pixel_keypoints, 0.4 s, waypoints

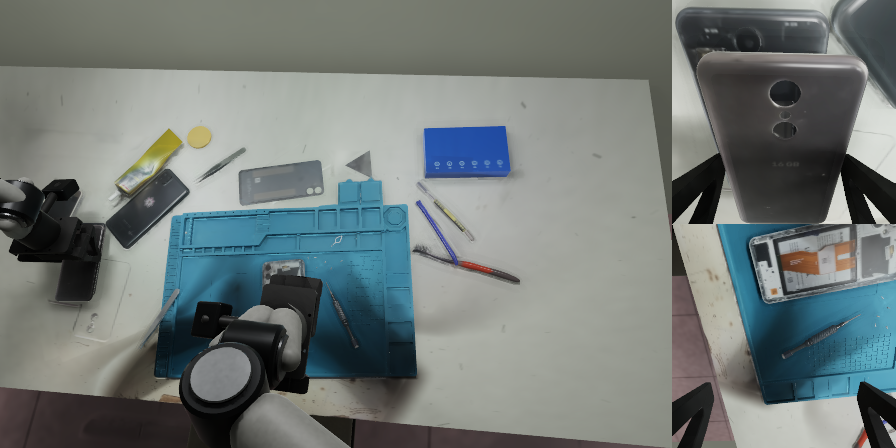R -52 150 583, 10 31 95, 13 -95 29, 89. L -475 60 789, 9 47 88, 100 -2 -9, 70. Camera 760, -9 -31 -95

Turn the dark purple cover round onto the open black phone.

L193494512261539511218540510
